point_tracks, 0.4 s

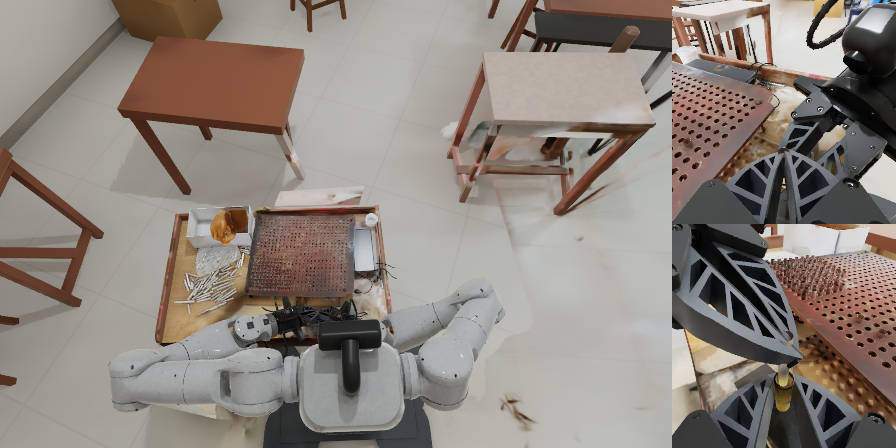R -58 312 1327, -77 -16 62, 49 -78 40, 11. L -65 292 1289, 80 -12 59, 44 79 -43, 6. Camera 1379, -2 -46 -89
0: (346.5, 326.4, 1.253)
1: (316.8, 319.1, 1.321)
2: (321.4, 311.1, 1.334)
10: (284.9, 321.3, 1.218)
11: (318.1, 315.2, 1.283)
12: (314.8, 308.2, 1.295)

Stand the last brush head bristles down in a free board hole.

0: (346.5, 326.4, 1.253)
1: (317.6, 317.6, 1.323)
2: (320.6, 312.5, 1.331)
10: (280.6, 313.1, 1.180)
11: (314.5, 306.4, 1.247)
12: (311.9, 300.9, 1.256)
